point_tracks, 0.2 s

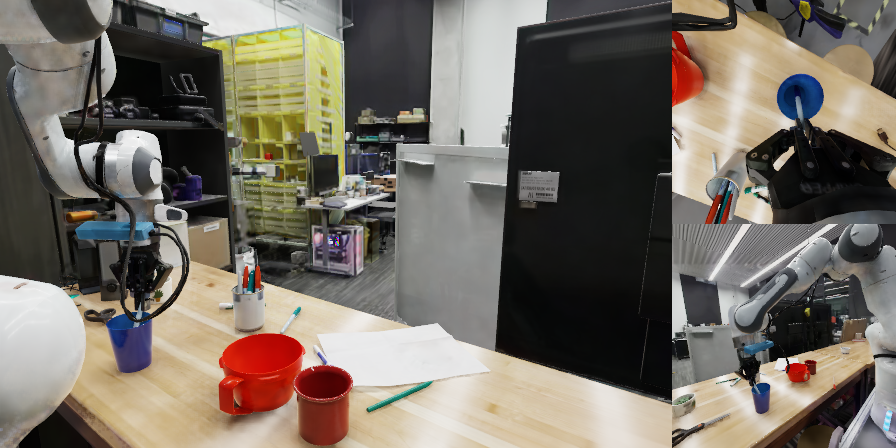R -395 163 840, 0 100 7, -98 -1 21, 7. Camera 442, -1 -98 -21
0: (140.5, 245.6, 0.832)
1: (148.5, 304.4, 0.837)
2: (136.7, 303.7, 0.843)

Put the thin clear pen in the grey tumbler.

0: (142.1, 228.5, 0.835)
1: (148.5, 287.1, 0.841)
2: (139.9, 286.7, 0.846)
